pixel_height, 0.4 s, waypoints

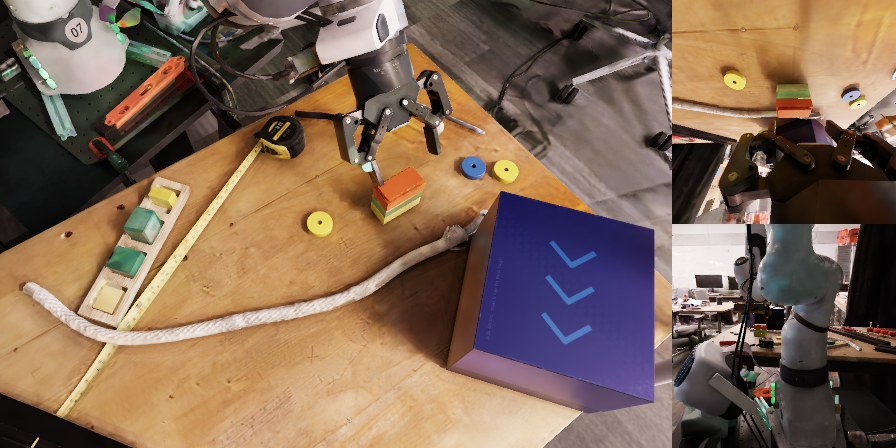R 94 504 339, 31 81 -49, 85 -1 53, 82. Camera 588, 0 89 46, 100 0 0

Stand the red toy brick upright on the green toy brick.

R389134137518497513500
